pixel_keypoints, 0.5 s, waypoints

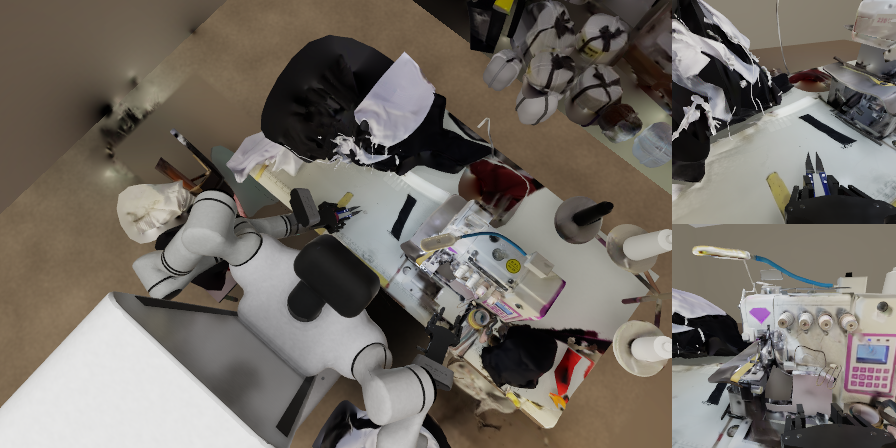R 290 240 1237, 44 -74 51, 89 45 -10, 39. L 18 -26 1344, 73 -15 66, 37 91 -20, 26. Camera 1375, 0 -21 -98

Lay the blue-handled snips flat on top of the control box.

R597701500601630501624648500 L493445421527476418530461416
